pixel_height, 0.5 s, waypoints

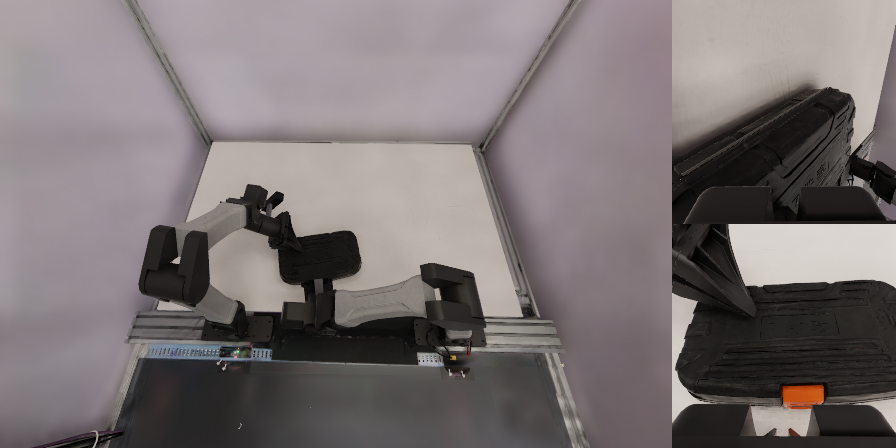R -58 795 228, -15 62 77, 99 6 14, 10. L -115 768 344, 75 66 1, 66 -75 2, 0. Camera 843, 0 87 49, 100 0 0

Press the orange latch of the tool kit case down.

R325295050496498490501 L298256048498501510502
